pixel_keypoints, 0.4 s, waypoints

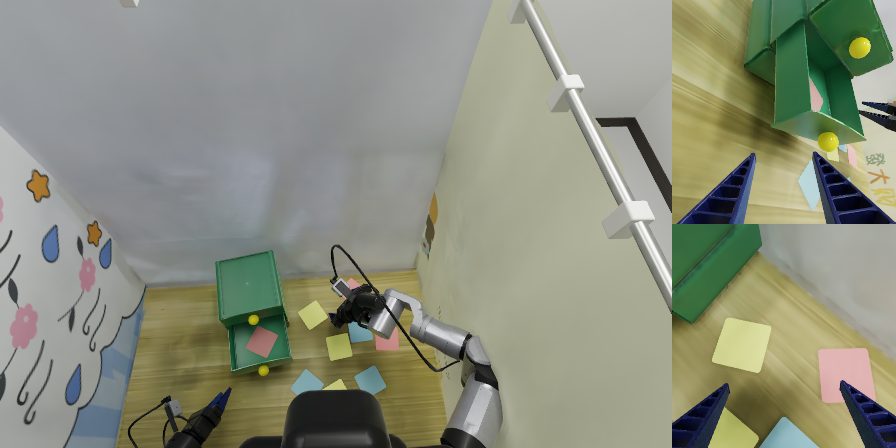R 14 256 1303, -49 4 87, 65 -65 39, 97. L -323 486 1152, 31 -52 80, 64 -51 -58, 52. Camera 1368, 0 -49 -87

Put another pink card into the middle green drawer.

R542612568510621566535585563 L364809500396745498382757502
